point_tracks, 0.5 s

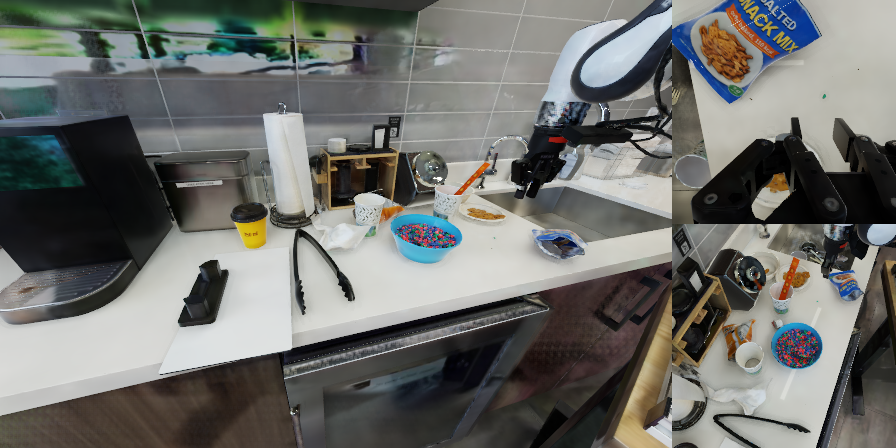R 503 -80 611, 0 87 48, -98 10 -17, 36. Camera 370, 0 -87 -49
0: (545.6, 147.1, 0.553)
1: (534.6, 193.2, 0.615)
2: (516.9, 194.8, 0.606)

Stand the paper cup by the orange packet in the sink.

0: (488.0, 138.8, 0.507)
1: (481.2, 189.3, 0.572)
2: (463.0, 191.5, 0.559)
